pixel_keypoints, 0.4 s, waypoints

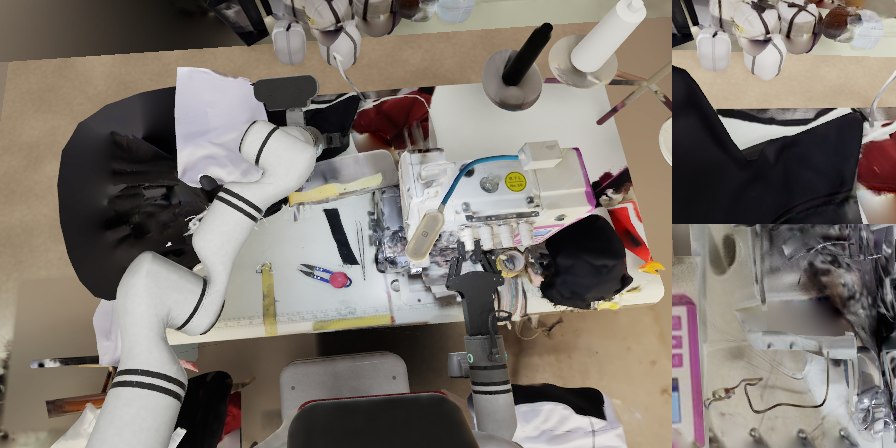R 217 42 674, -7 -96 25, -100 7 -2, 20. L -26 -168 824, 16 -24 96, 98 -2 -17, 0. Camera 874, 0 -25 -97

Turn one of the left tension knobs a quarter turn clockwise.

R644651500640537500624539500 L474387522492381520482382519
